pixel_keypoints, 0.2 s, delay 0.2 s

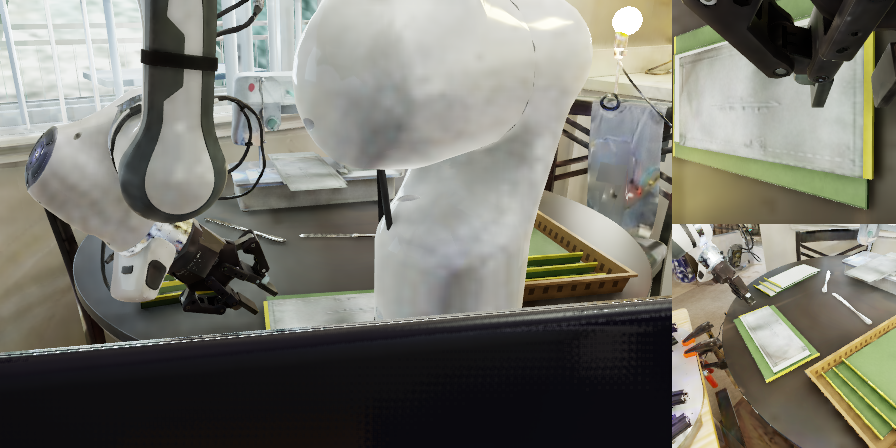R -106 101 854, 57 49 65, -72 68 11, 32. Camera 433, 0 -94 -34

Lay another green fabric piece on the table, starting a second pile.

R353532483432573483403614485
